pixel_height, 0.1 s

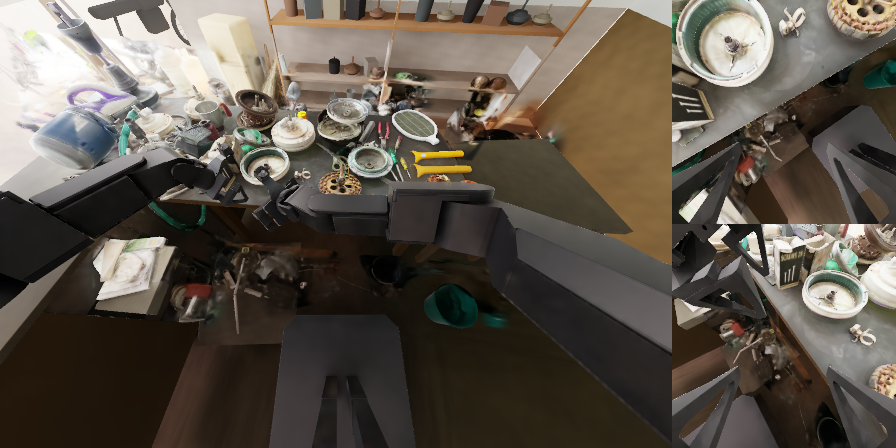R -181 444 324, -62 64 45, 59 0 81, 99. L -314 445 374, 24 91 34, 82 0 -58, 99. Base. Camera 600, 0 86 50, 100 0 0

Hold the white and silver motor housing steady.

R274204155500500500500 B510501500
